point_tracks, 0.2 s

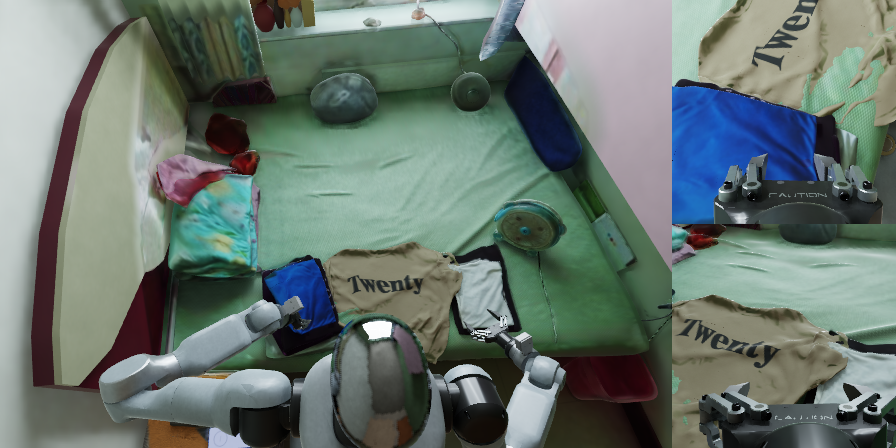R 505 331 1260, -33 -35 88, 90 -38 19, 101. L -110 332 1277, 34 20 92, 49 79 -36, 52. Camera 1462, -2 -49 -87
0: (500.0, 336.5, 1.155)
1: (461.3, 322.7, 1.249)
2: (489.1, 308.3, 1.271)
10: (291.1, 315.7, 1.167)
11: (310.7, 323.2, 1.264)
12: (301.6, 305.7, 1.290)

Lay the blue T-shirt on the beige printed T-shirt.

10: (296.0, 311.1, 1.174)
11: (309.1, 323.2, 1.270)
12: (304.4, 307.4, 1.295)
